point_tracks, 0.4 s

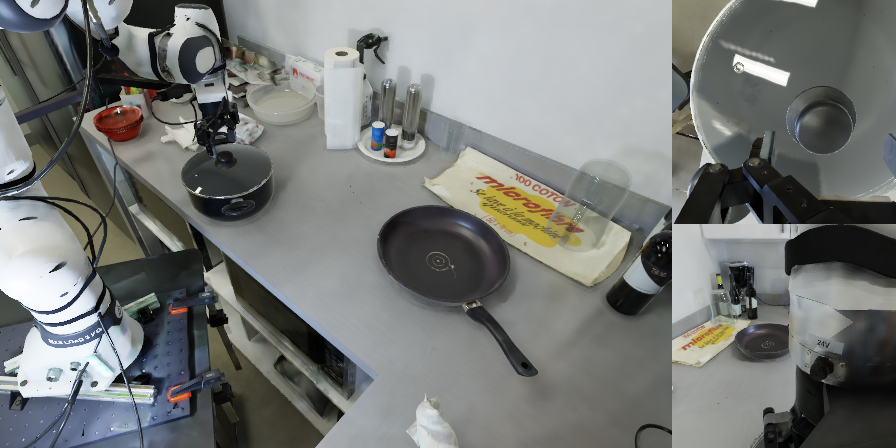R -298 -201 1068, -1 73 69, 46 -60 65, 79. Camera 779, 0 -72 -70
0: (214.5, 105.9, 0.986)
1: (210.9, 157.4, 1.036)
2: (234.9, 139.3, 1.100)

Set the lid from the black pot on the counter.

0: (214.9, 113.4, 0.997)
1: (211.5, 163.7, 1.049)
2: (235.9, 145.2, 1.112)
